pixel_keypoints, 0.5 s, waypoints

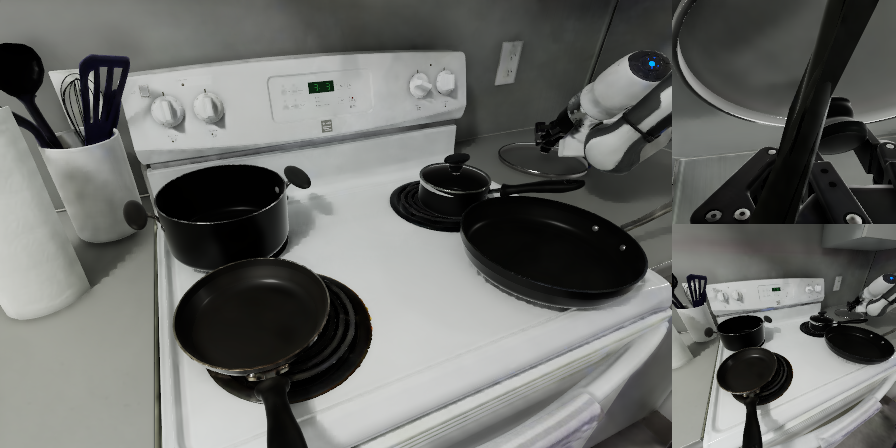R 558 -219 985, 3 17 99, -100 -2 3, 35. Camera 404, -1 -84 -54

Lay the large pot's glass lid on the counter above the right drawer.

R731347516708375515700374514
